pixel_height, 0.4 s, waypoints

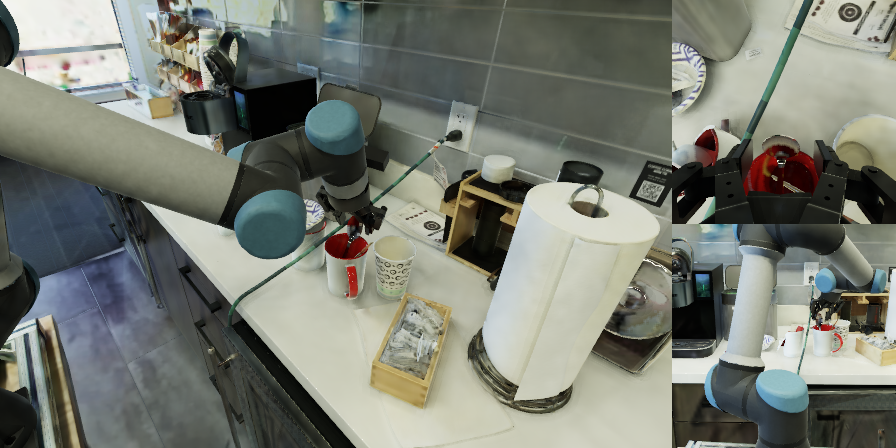R 42 407 624, 15 86 49, 89 10 -44, 52. Camera 555, 0 55 84, 100 -1 0

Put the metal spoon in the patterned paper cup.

R355225138500500500501
